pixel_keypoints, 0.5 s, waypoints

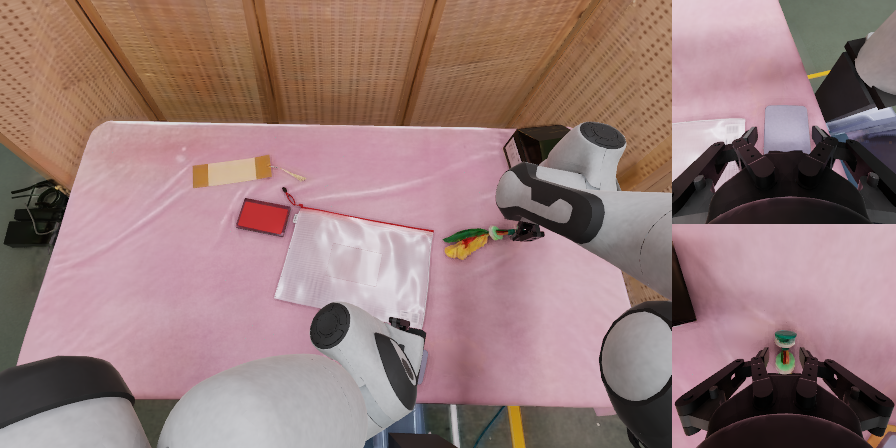R 426 3 879, 0 45 89, 3 89 -45, 48. L 145 288 774, 47 44 76, -26 90 -35, 85. Camera 862, 1 -37 -93

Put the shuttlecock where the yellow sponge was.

R719441416686467426693503427 L539681414557743420569657428
